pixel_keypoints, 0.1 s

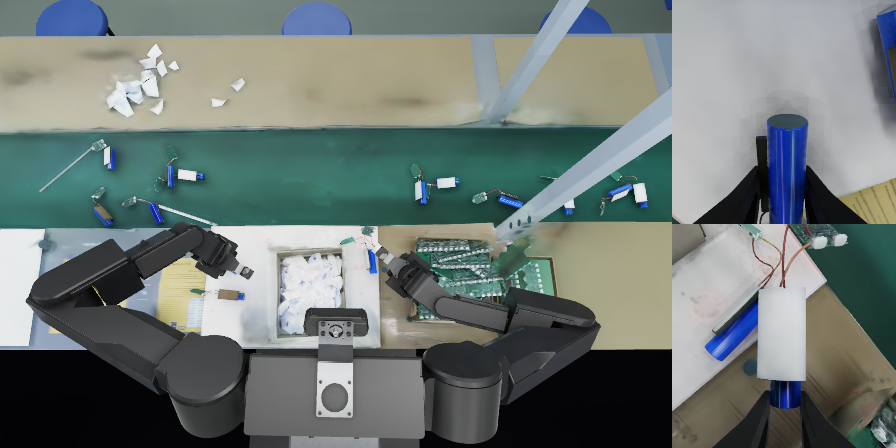R 157 104 1099, -20 -21 96, 64 -77 -4, 19. L -301 106 1147, 0 29 96, -49 84 -26, 27. Camera 1164, 0 -30 -95

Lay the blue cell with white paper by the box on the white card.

R566635477546613479553606482 L379546506389566508394556502
